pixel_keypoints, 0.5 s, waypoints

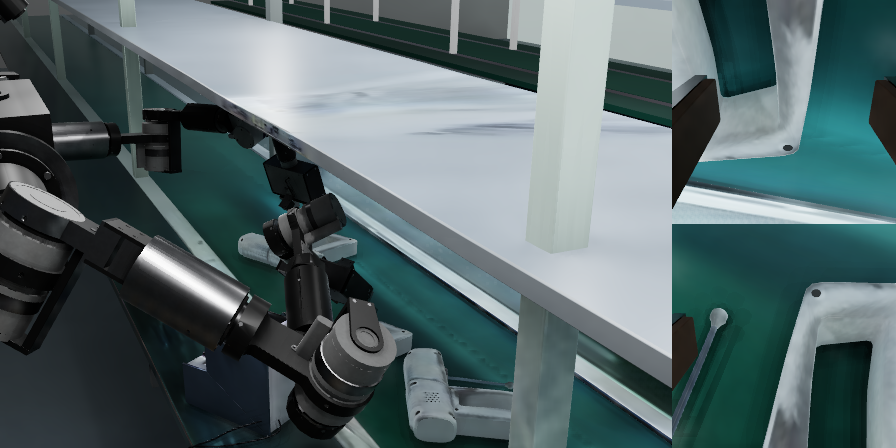R 32 144 1508, 42 42 80, 80 25 -55, 74. L -66 -1 1964, 23 82 53, -70 -24 67, 49. Camera 730, 0 -94 -33

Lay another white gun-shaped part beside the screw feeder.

R485580515501617509537642500 L459435500461494501483506499
